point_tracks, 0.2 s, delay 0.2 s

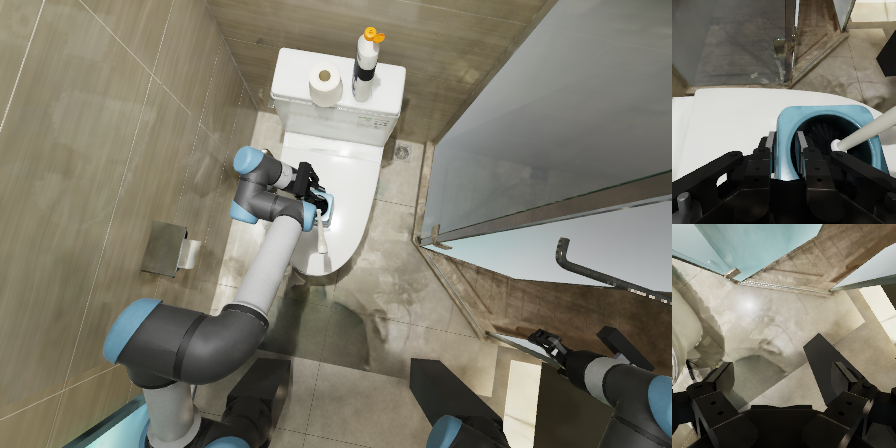R 468 288 712, 0 12 99, 66 74 -9, 85. L -53 -100 1049, 63 23 74, -22 97 -12, 17. Camera 1642, 0 -12 -99
0: (589.8, 372.2, 0.593)
1: (530.4, 335.8, 0.717)
2: (564.8, 372.8, 0.707)
10: (292.8, 181.2, 0.960)
11: (318.3, 198.9, 1.047)
12: (320.9, 187.9, 1.051)

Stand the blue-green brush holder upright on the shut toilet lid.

10: (293.0, 181.6, 0.965)
11: (319.0, 196.7, 1.053)
12: (320.4, 190.8, 1.055)
